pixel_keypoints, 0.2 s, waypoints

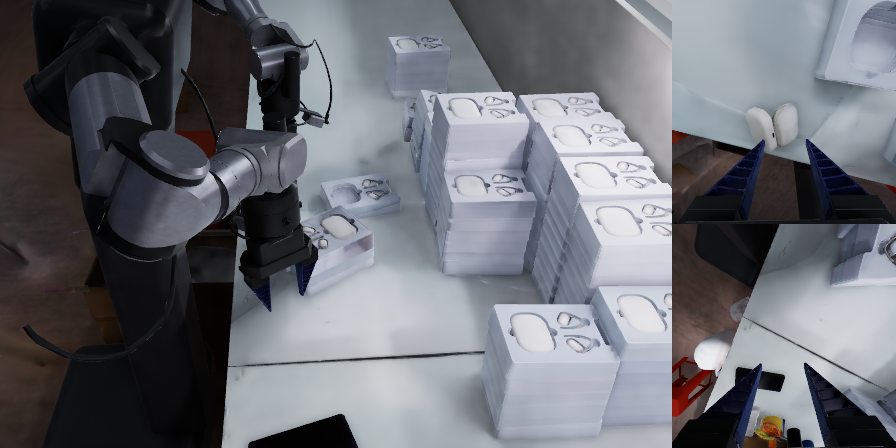R -87 126 1101, 1 78 63, 82 -36 44, 63. L -134 -131 1561, 0 79 61, 44 55 -71, 62. Camera 935, 0 -78 -62

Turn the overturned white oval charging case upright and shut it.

R445530500427626499470594501 L436349506447427507432401508
